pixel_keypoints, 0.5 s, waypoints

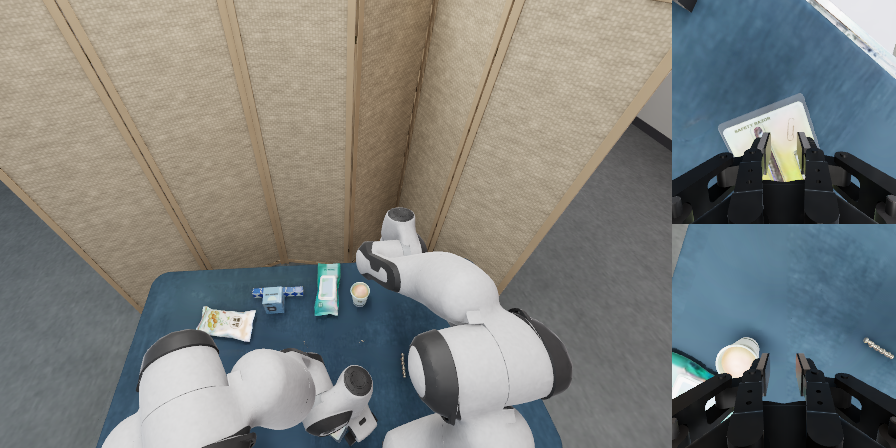R 177 194 1068, 1 67 74, 48 64 -60, 25. L 8 595 936, -13 72 68, -79 34 -51, 25. Camera 1145, -1 -67 -74

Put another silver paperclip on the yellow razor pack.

R555553500546575503556593497 L511719560506744564513732556
